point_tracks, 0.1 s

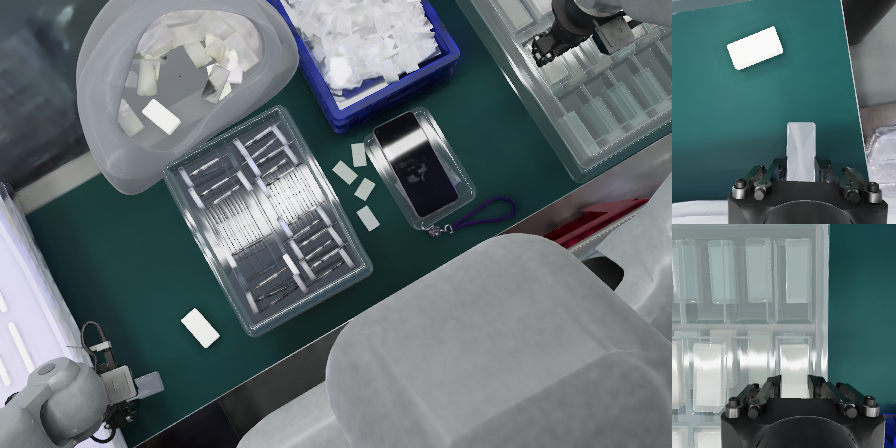R 335 -262 1327, 0 15 99, -86 51 -8, 30. L -314 258 1293, 8 13 99, 36 92 -14, 31. Camera 1336, 0 -16 -99
0: (568.1, 29.9, 1.208)
1: (560.5, 51.0, 1.329)
2: (534.1, 66.6, 1.325)
10: (106.1, 397.0, 1.174)
11: (138.5, 406.5, 1.289)
12: (127.7, 375.3, 1.296)

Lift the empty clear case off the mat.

0: (568.1, 29.9, 1.208)
1: (563.9, 48.9, 1.329)
2: (530.7, 68.7, 1.324)
10: (107.9, 395.4, 1.166)
11: (139.7, 403.0, 1.282)
12: (130.3, 375.8, 1.288)
